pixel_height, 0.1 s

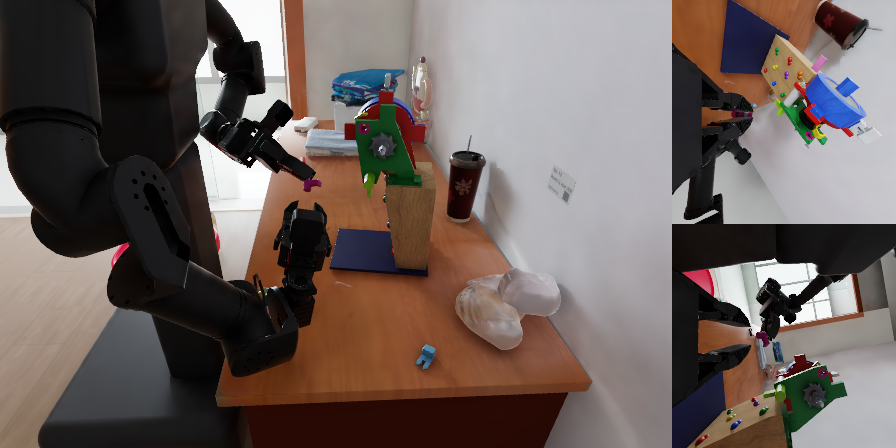R -65 386 706, -1 -17 99, 98 18 4, 31. L -64 345 792, 75 14 -65, -35 -74 -57, 9. Camera 552, 0 51 86, 100 1 0

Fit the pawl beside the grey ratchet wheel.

R306209167501497504501 L307174207500500500494
